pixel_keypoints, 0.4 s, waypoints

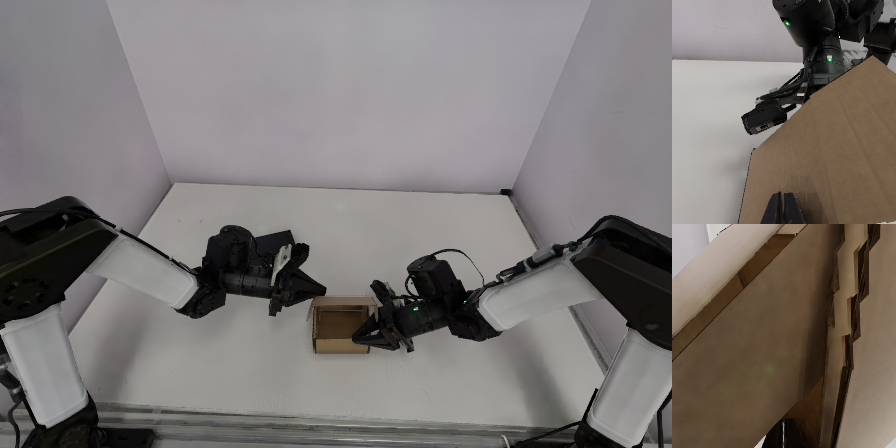R 44 218 675, -87 39 29, 48 66 58, 0. L -32 128 677, 97 17 18, 3 66 -76, 0. Camera 675, 1 -75 -66

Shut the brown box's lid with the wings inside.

R599630481 L421587501483605501483593501
